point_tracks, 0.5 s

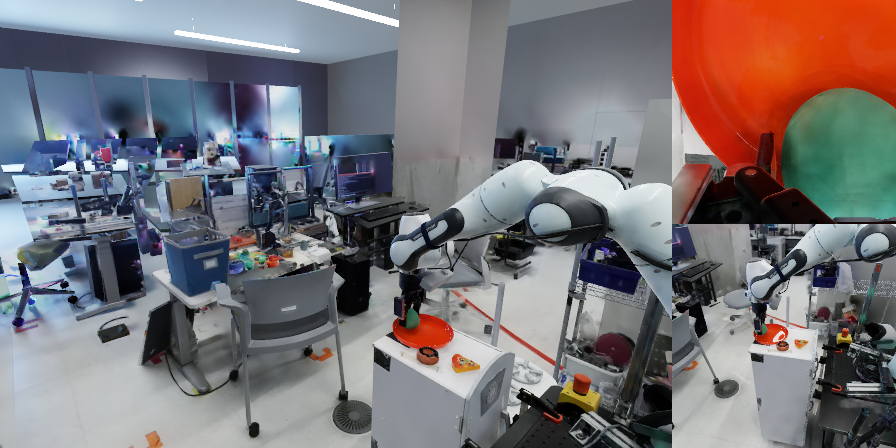R 230 302 1152, 0 96 26, -68 20 -70, 73. Camera 626, 0 -96 -27
0: (411.2, 285.0, 1.120)
1: (417.0, 314.6, 1.185)
2: (400.9, 325.9, 1.119)

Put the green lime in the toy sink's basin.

0: (411.7, 283.9, 1.118)
1: (412.7, 317.0, 1.163)
2: (406.6, 321.3, 1.138)
